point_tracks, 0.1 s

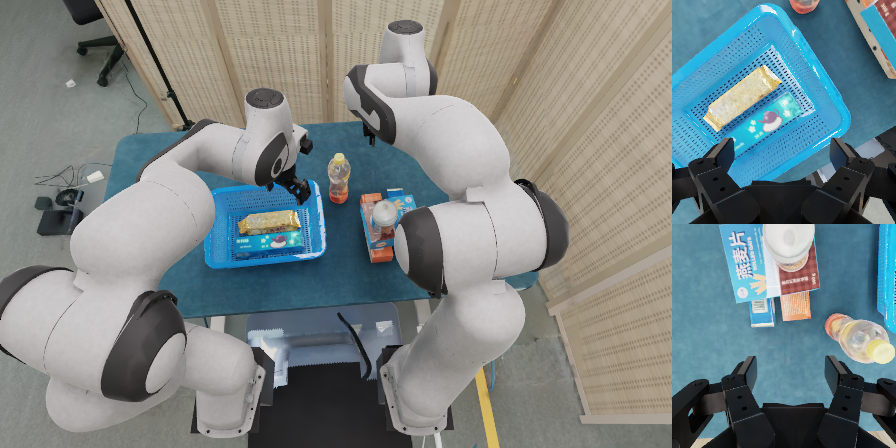R 135 -226 1021, 0 49 87, -100 3 -2, 60. L -131 -76 975, 0 47 88, 88 43 -22, 85. Camera 1100, 0 -47 -89
0: (391.5, 107.2, 0.916)
1: (400.4, 140.4, 1.022)
2: (371.0, 141.2, 1.020)
10: (279.4, 166.5, 0.869)
11: (302.6, 203.1, 0.963)
12: (268.4, 186.5, 0.987)

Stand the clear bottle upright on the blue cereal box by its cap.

0: (372.1, 106.1, 0.918)
1: (383.1, 138.2, 1.025)
2: (353.8, 139.4, 1.024)
10: (257.2, 169.2, 0.862)
11: (283.2, 204.9, 0.957)
12: (248.5, 189.2, 0.979)
